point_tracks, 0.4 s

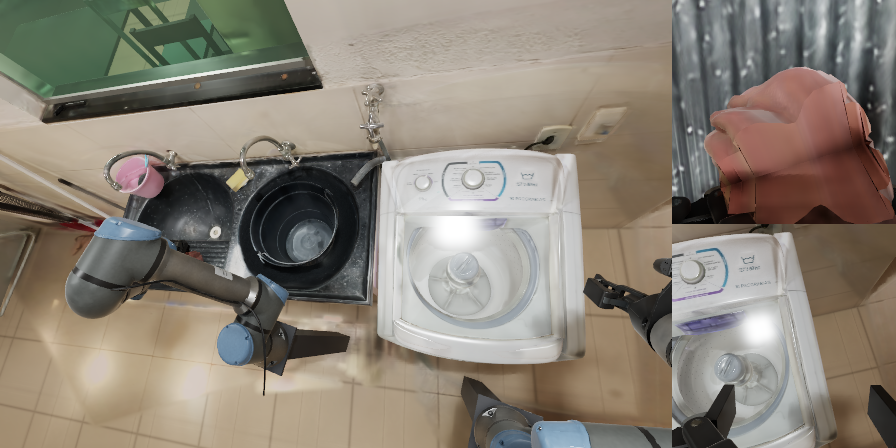R 496 106 563, 37 -20 91, 92 21 -33, 87. L -621 172 1396, 26 47 84, -13 88 -45, 72. Camera 1120, -28 -31 -91
0: (665.5, 318.9, 0.454)
1: (591.0, 278.1, 0.580)
2: (667.3, 295.5, 0.545)
10: (169.2, 253.5, 1.295)
11: (184.9, 275.2, 1.375)
12: (192.2, 254.7, 1.417)

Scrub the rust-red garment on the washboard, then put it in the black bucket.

0: (665.6, 319.0, 0.454)
1: (590.8, 278.1, 0.580)
2: (667.5, 295.6, 0.545)
10: (168.8, 255.9, 1.292)
11: (186.2, 273.2, 1.380)
12: (190.4, 261.4, 1.404)
